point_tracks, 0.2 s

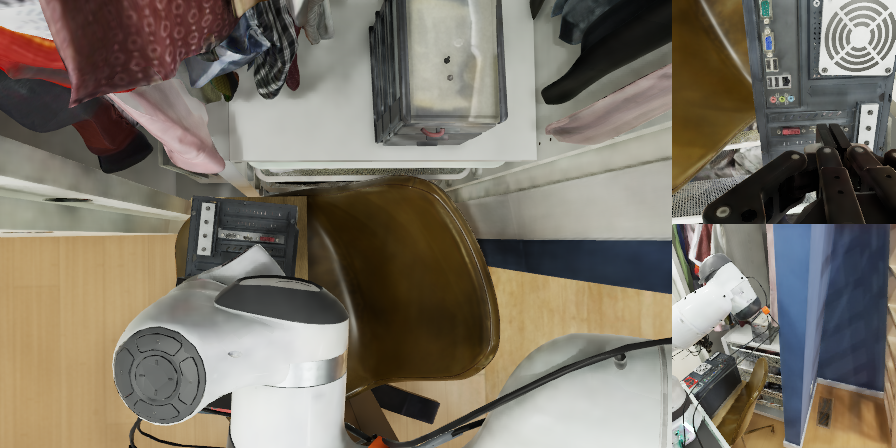R -136 82 689, -3 -7 100, -99 -14 -4, 6. Camera 731, 8 -2 -100
0: (220.3, 303.4, 0.570)
1: (246.7, 284.8, 0.690)
2: (228.2, 282.3, 0.689)

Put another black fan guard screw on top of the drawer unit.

0: (254.8, 272.4, 0.527)
1: (277.7, 253.2, 0.647)
2: (262.4, 251.0, 0.646)
